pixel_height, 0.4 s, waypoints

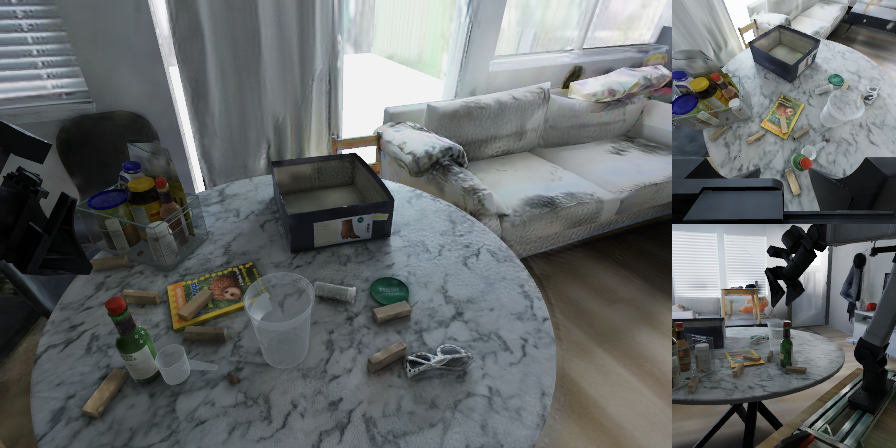R -369 325 382, 41 69 60, 82 1 -57, 74. Camera 572, 0 57 82, 100 0 0

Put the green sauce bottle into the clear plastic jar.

R060282227507505494500
